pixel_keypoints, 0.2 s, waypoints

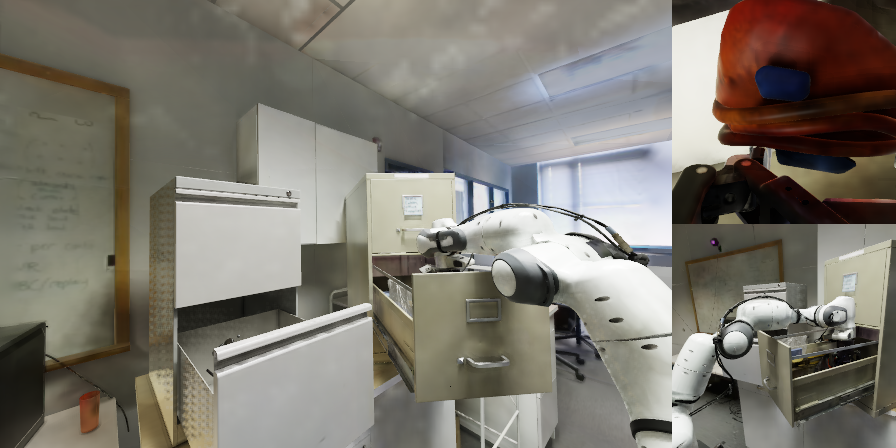R 440 341 949, 12 99 -6, 20 3 98, 84. Camera 538, -2 -100 3

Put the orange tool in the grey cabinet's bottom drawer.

R614591492622646499615633488
